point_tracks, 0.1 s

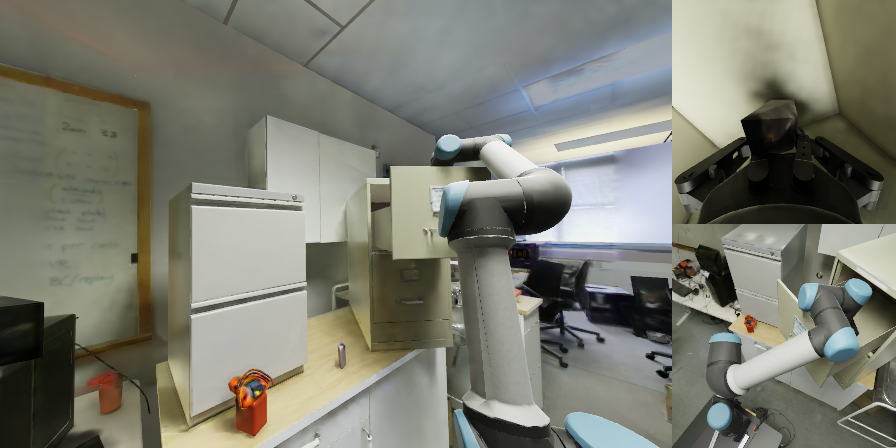R 392 17 837, -7 97 -24, 94 -3 -35, 34. Camera 543, -2 -100 3
0: (443.2, 197.5, 0.867)
1: (436.6, 229.0, 0.847)
2: (453.2, 228.7, 0.828)

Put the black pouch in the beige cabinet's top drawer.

0: (442.9, 198.3, 0.867)
1: (433.4, 229.8, 0.850)
2: (456.4, 229.4, 0.824)
